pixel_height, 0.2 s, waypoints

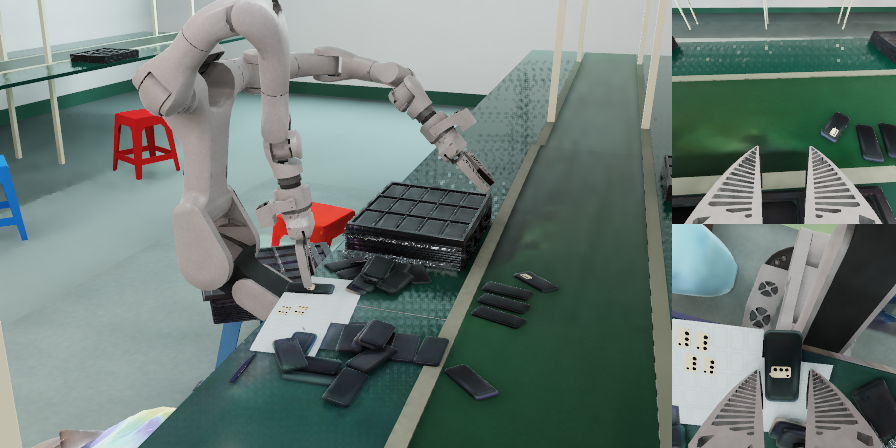R -67 762 1709, 18 98 -1, 8 0 100, 62. L 417 605 1983, 65 70 -28, -39 0 -92, 60. Camera 799, 0 34 94, 100 0 0

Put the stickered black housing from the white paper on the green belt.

R309279029500502501502 L487184194500500500501
